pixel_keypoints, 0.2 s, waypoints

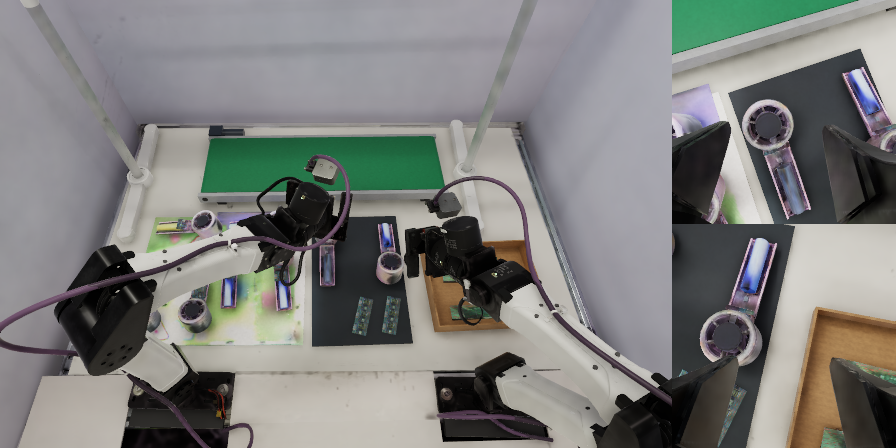R 192 64 829, -22 -27 94, 97 -17 18, 74. L -20 -20 847, 33 -38 86, 94 24 -25, 74. Camera 851, 2 -52 -86

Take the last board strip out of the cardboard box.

R633580490580561492623545496 L465527481513498471470488487
